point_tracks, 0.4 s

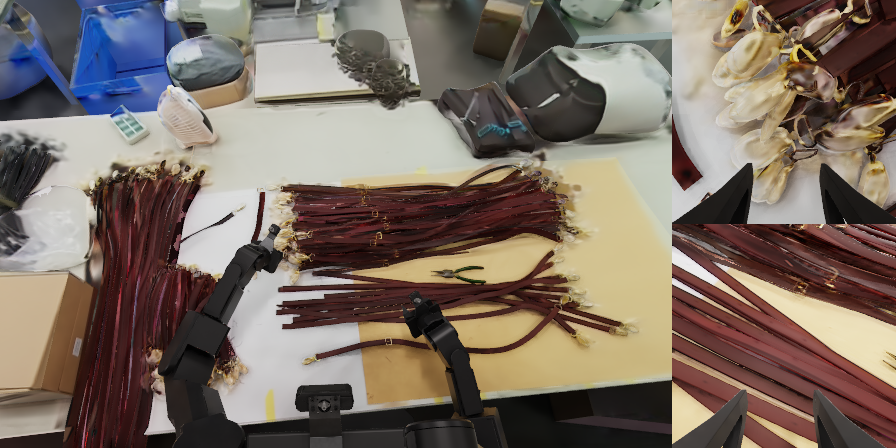R 220 240 1191, -32 -31 90, 86 -50 13, 43. L -197 99 1298, 27 1 96, 86 43 -25, 43. Camera 1245, -2 -49 -87
0: (432.1, 327.3, 1.084)
1: (401.6, 310.9, 1.187)
2: (419.5, 299.7, 1.195)
10: (257.6, 257.4, 1.182)
11: (283.0, 259.4, 1.290)
12: (266.8, 250.5, 1.306)

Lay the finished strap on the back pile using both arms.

0: (436.5, 328.0, 1.072)
1: (404.5, 316.4, 1.176)
2: (420.9, 302.5, 1.186)
10: (265.0, 267.7, 1.155)
11: (291.4, 271.9, 1.259)
12: (276.1, 260.2, 1.278)
